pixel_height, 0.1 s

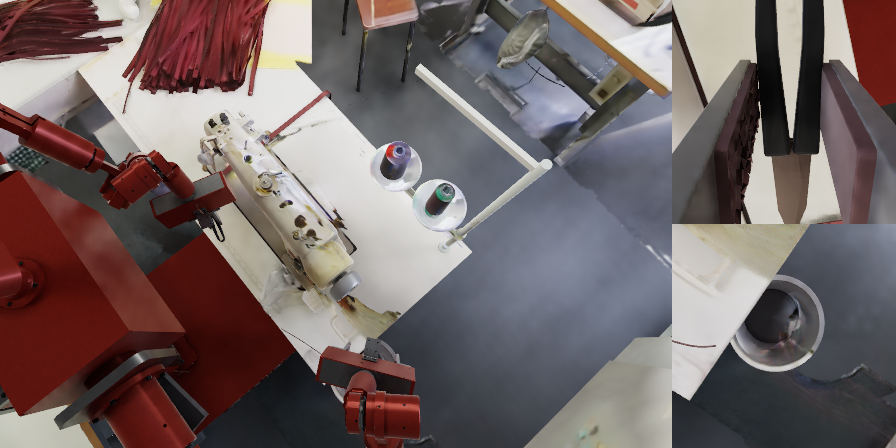R 75 914 -37, 16 96 22, 97 -11 -24, 94. L -303 1021 273, 5 99 -10, -91 1 -42, 19. Camera 1153, 0 97 25, 100 0 0

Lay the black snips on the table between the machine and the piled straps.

R372354239500500500500 L208207186503481502481
